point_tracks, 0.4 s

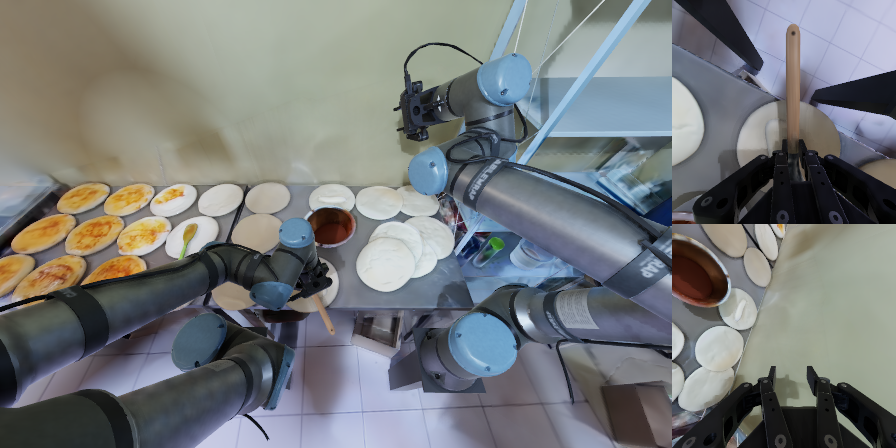R 182 -300 655, -33 -22 92, -25 -92 -31, 50. L -83 203 753, 1 62 78, -88 37 -28, 19. Camera 771, -1 -62 -78
0: (429.4, 109.0, 0.545)
1: (401.7, 131.8, 0.666)
2: (397.8, 105.8, 0.644)
10: (306.4, 268.9, 0.658)
11: (305.1, 288.6, 0.747)
12: (316.1, 283.2, 0.758)

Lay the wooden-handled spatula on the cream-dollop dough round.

0: (429.4, 109.0, 0.545)
1: (401.7, 131.7, 0.666)
2: (397.8, 105.9, 0.644)
10: (295.7, 265.4, 0.699)
11: (298.4, 283.4, 0.790)
12: (303.5, 280.5, 0.796)
